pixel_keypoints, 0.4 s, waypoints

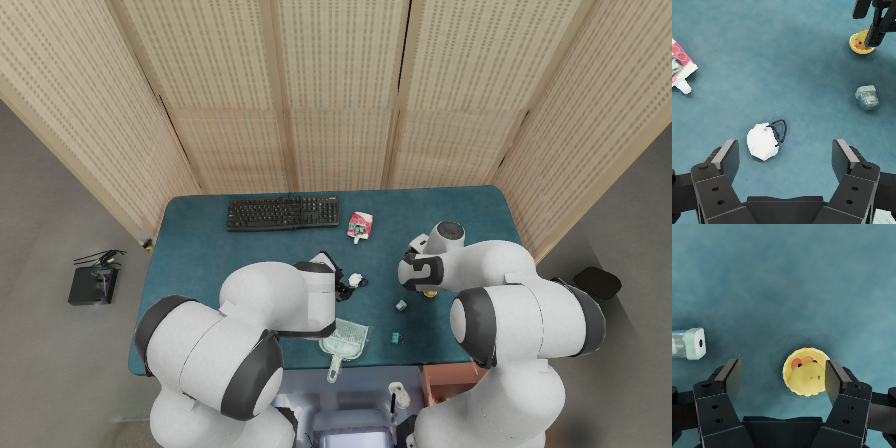R 295 197 1221, 0 55 83, 78 -52 35, 58. L 27 174 1144, 59 9 81, 55 69 -47, 65. Camera 1193, 1 -57 -82

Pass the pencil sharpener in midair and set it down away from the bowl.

R571584482556619482573598483 L485586500515597502502570498
